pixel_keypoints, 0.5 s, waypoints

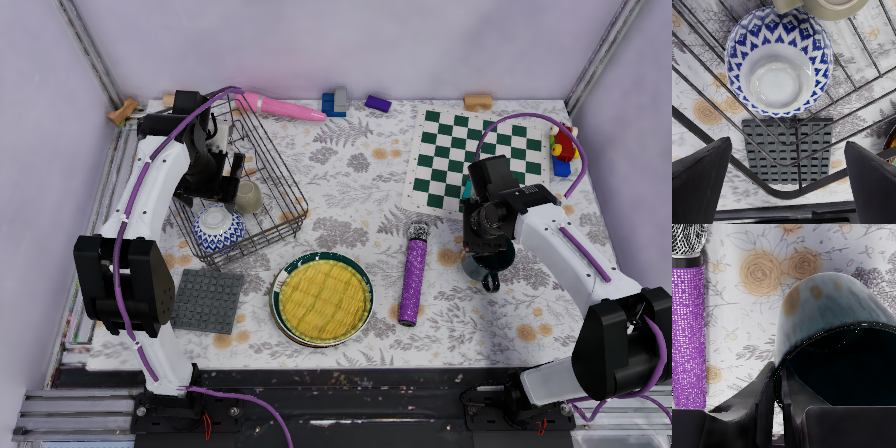R 264 49 979, -2 16 99, 100 5 1, 6. L -244 -42 972, 3 24 97, 99 14 -7, 78. Camera 979, 1 -50 -87

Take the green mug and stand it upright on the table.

R653540505631561502641561501 L357442510399479510348468507
